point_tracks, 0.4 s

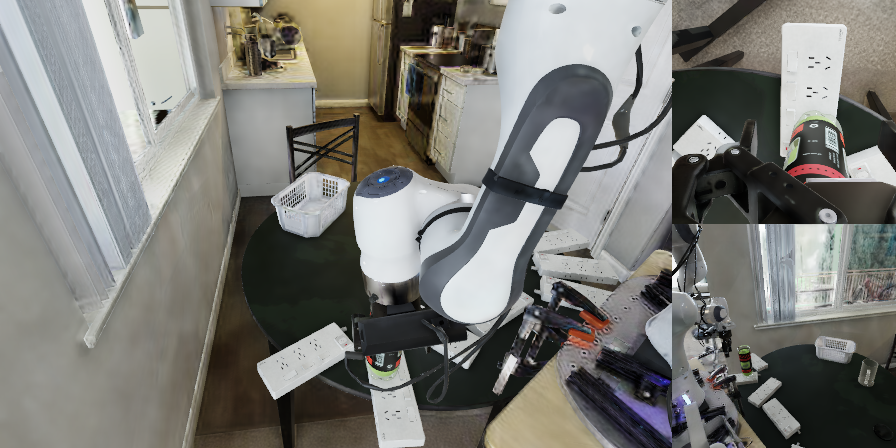R 112 223 628, 16 80 57, -98 17 4, 87. Camera 738, 1 -83 -55
0: (395.9, 306.4, 0.559)
1: (431.4, 348.2, 0.625)
2: (370.1, 358.0, 0.630)

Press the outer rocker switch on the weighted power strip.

0: (387.2, 340.3, 0.567)
1: (422.5, 364.5, 0.641)
2: (393.8, 372.2, 0.653)
